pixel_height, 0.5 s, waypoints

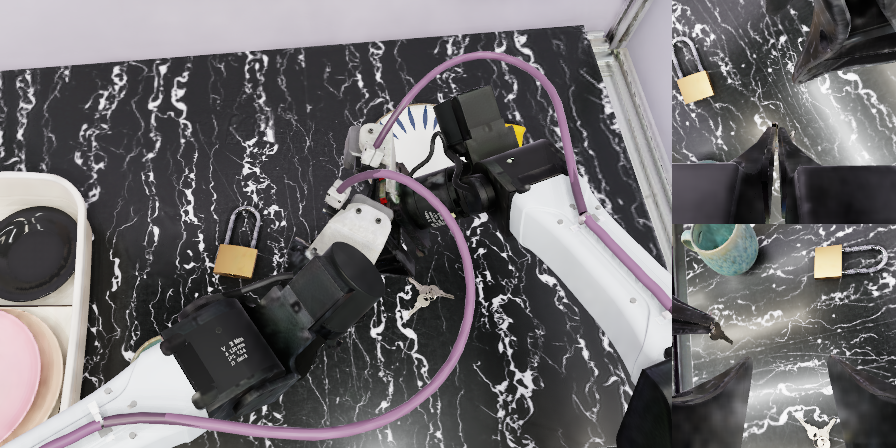R 19 668 280, -87 49 -6, 7 24 97, 61. L -22 650 213, 23 72 66, 89 12 -45, 4. Camera 847, -1 91 42, 100 1 0

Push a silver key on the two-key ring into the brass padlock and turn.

R360250179501501499499 L320274209508467448496
